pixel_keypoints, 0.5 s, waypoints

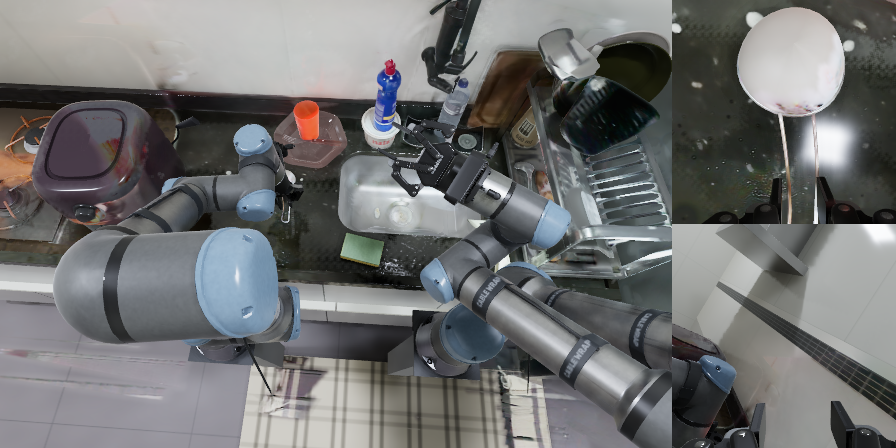R 97 -153 675, -84 -51 15, 48 -85 -22, 48. L -144 -57 1067, 10 38 92, 99 -15 -5, 26. Camera 1005, 0 -41 -91

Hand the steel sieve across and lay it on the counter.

R613422500545397499562350501 L435448505446472510440473507
